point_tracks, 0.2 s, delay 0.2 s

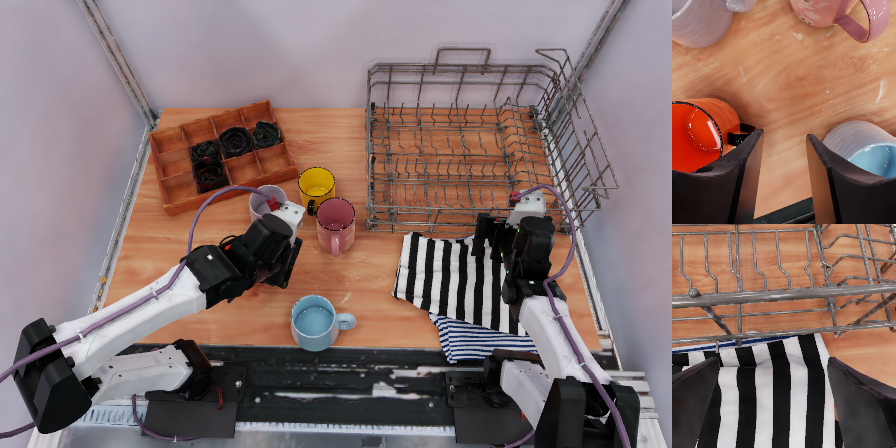R 361 24 958, 13 -52 84, 99 5 -13, 86. L -110 82 899, 28 -15 95, 90 39 -20, 36. Camera 948, -2 -50 -86
0: (513.2, 268.8, 0.856)
1: (476.7, 233.9, 0.964)
2: (527.5, 236.5, 0.951)
10: (255.3, 280.3, 0.785)
11: (293.9, 269.6, 0.893)
12: (270.0, 258.5, 0.904)

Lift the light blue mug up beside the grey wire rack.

10: (260.5, 299.6, 0.750)
11: (293.8, 296.7, 0.864)
12: (269.8, 284.1, 0.873)
